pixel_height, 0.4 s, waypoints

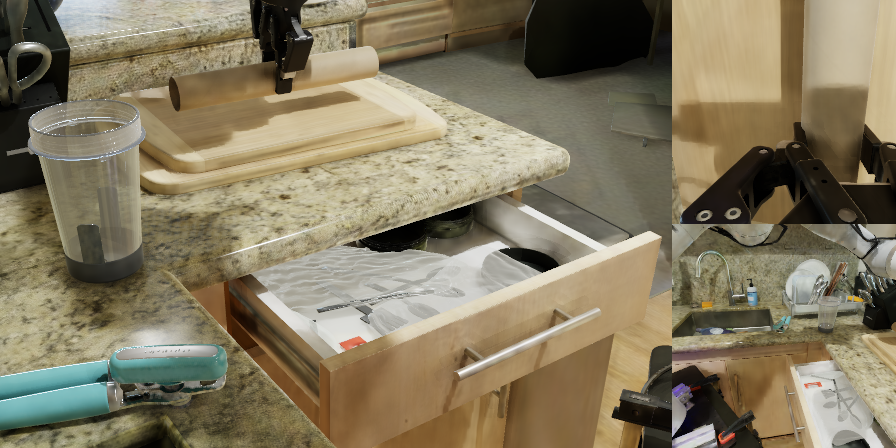R -78 334 1065, -10 97 20, 46 22 -86, 42. Camera 590, 0 46 89, 100 0 0

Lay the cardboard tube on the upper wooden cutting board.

R277089240500500501499
